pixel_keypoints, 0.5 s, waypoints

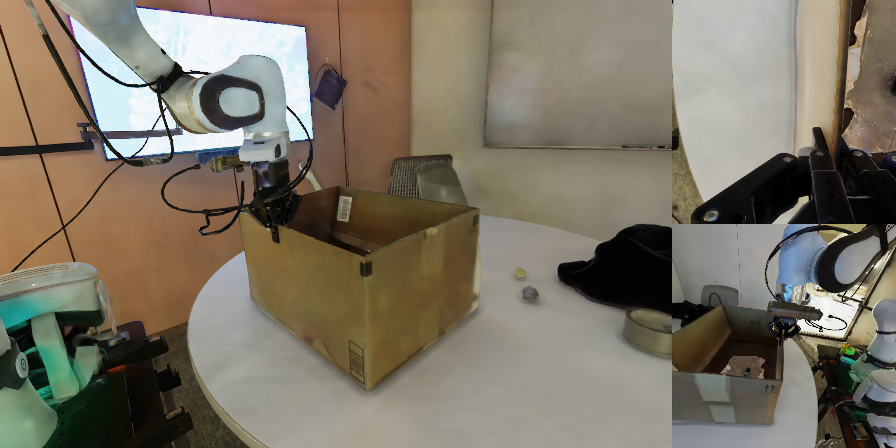R -125 26 707, 5 95 31, 75 -24 62, 7. Camera 462, -6 -95 -30

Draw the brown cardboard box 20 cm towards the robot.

R429437493432522493441519487
